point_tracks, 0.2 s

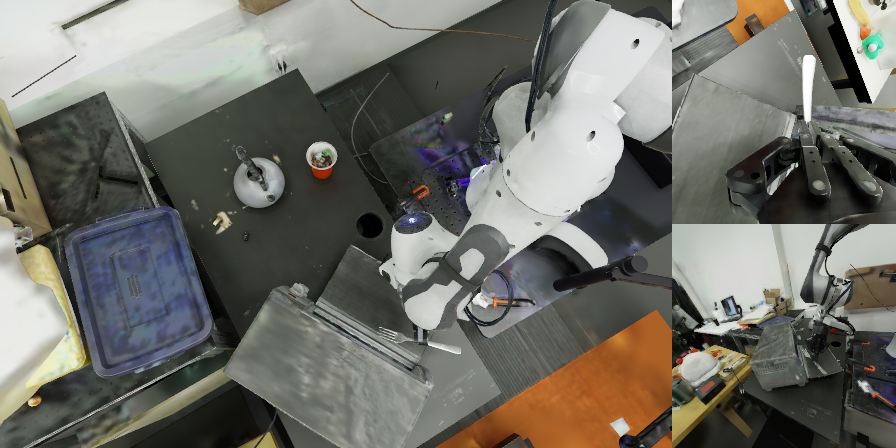R 196 258 1026, 17 76 63, -17 65 -74, 7. Camera 1187, 0 -26 -97
0: (420.1, 304.1, 0.951)
1: (423.1, 333.9, 1.036)
2: (422.8, 343.9, 1.016)

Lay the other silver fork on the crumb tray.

0: (400.5, 296.6, 0.960)
1: (400.9, 332.9, 1.034)
2: (399.9, 339.7, 1.018)
